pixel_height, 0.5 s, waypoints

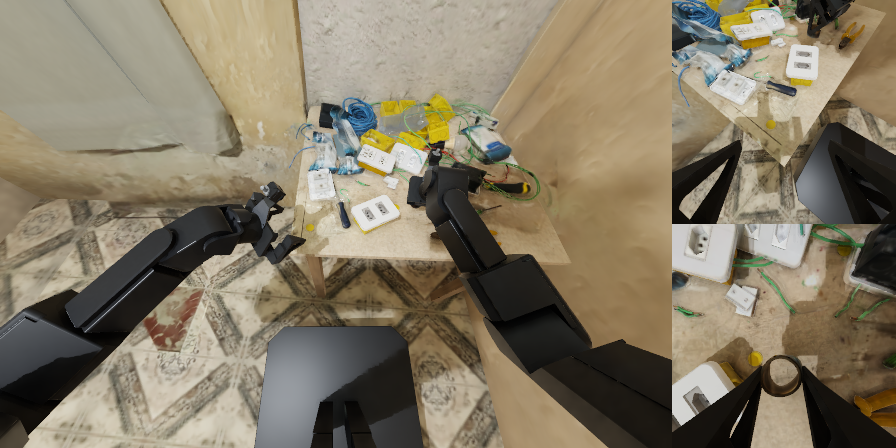R 242 488 371, 5 91 42, 99 2 -16, 43. L -102 424 243, 60 67 44, 58 1 -81, 99. Base. Camera 552, 1 86 50, 100 -1 0

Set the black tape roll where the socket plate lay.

R421209028501500498489 L289226129500500500501 B500500500
